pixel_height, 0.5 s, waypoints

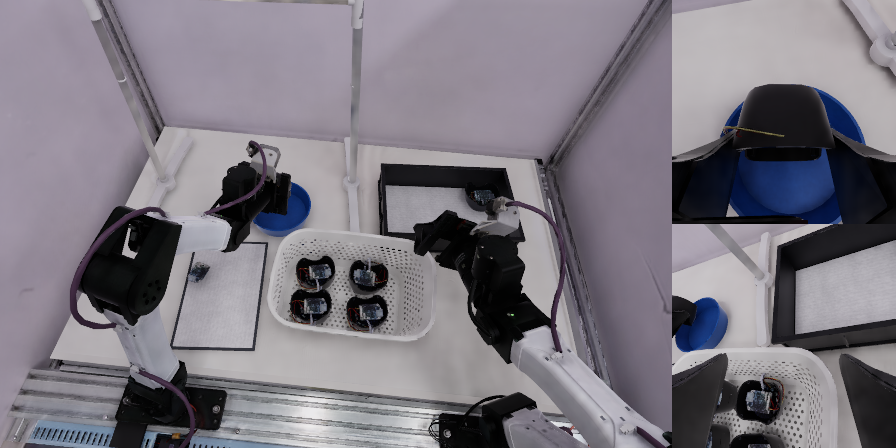R 222 664 436, -12 24 96, 91 42 0, 86. L -127 771 627, 29 36 89, 95 1 -31, 67. Camera 874, 2 83 56, 100 -3 0

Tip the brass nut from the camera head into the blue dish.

R440233210500500500500 L279181114551502481488
